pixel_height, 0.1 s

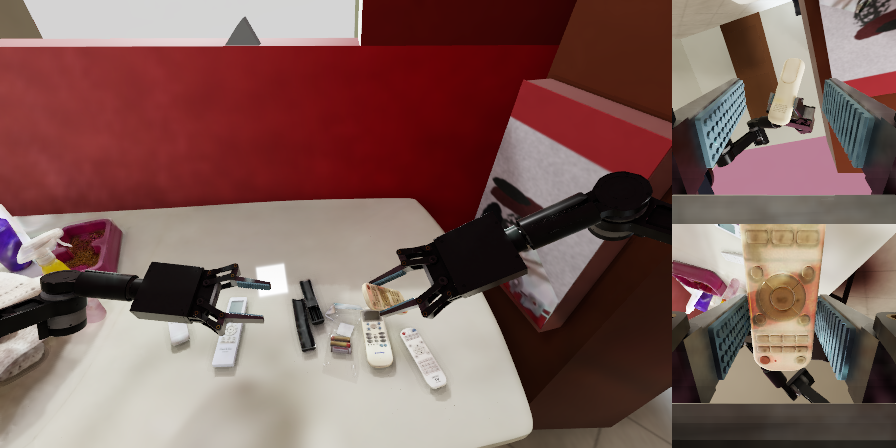R 78 426 329, -83 56 -4, 27 34 -90, 43. L -137 475 356, 99 13 -4, 7 -25 97, 54. Base. Camera 730, 0 64 77, 100 0 0

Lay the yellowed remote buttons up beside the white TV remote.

R405308264520485482457 L240300233516504528502 B500500500
